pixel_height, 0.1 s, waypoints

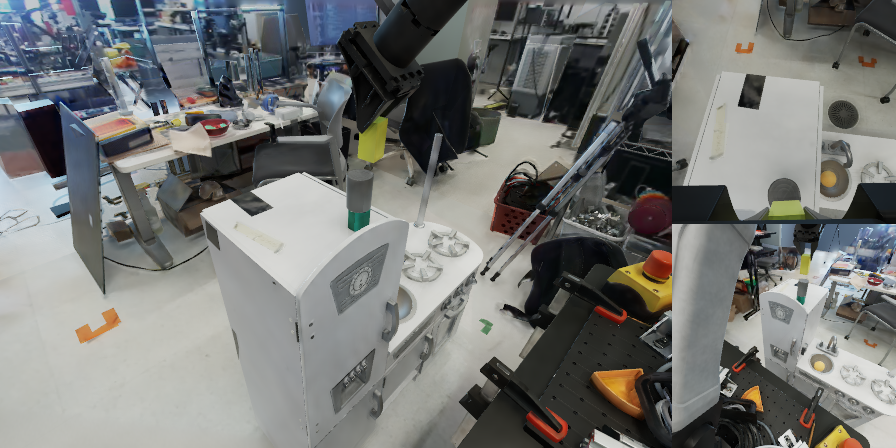R 50 152 475, -51 76 41, 62 0 78, 27. Camera 997, 0 57 82, 100 -1 0

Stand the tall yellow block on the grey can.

R363127836500500500473
